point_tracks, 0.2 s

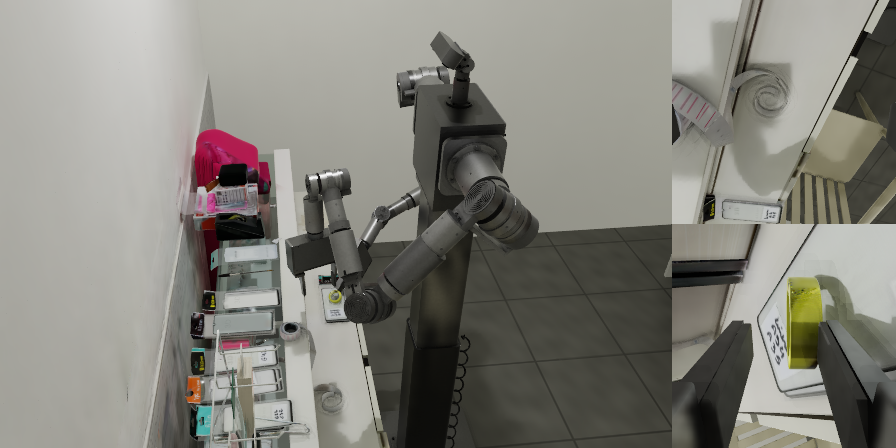R 11 208 2104, -49 81 -32, 27 49 83, 25. L -46 165 1699, 4 87 50, 90 -25 35, 80. Camera 1407, 0 -83 -56
0: (356.8, 257.0, 2.142)
1: (337.4, 284.3, 2.086)
2: (341.1, 289.9, 2.123)
10: (316.3, 247.7, 1.639)
11: (335.8, 280.8, 1.717)
12: (301.6, 291.3, 1.682)

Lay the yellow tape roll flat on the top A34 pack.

0: (357.8, 255.7, 2.147)
1: (338.5, 283.0, 2.090)
2: (342.1, 288.5, 2.127)
10: (316.3, 247.7, 1.640)
11: (335.9, 280.7, 1.717)
12: (301.6, 291.3, 1.682)
